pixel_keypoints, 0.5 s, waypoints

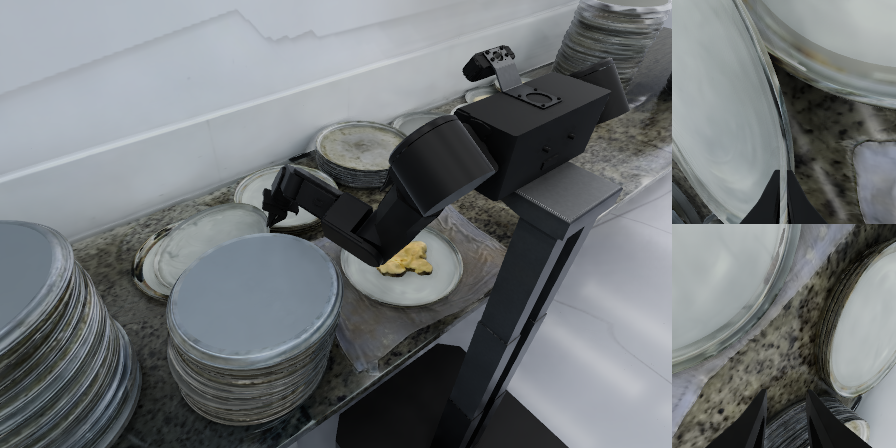R 151 -99 1252, -55 56 62, -81 -53 -25, 25. L -191 -2 1205, -45 72 53, 88 27 38, 4. Camera 892, 0 -75 -66

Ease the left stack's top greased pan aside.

R577412500557458501543443499 L482447500466492503461488507
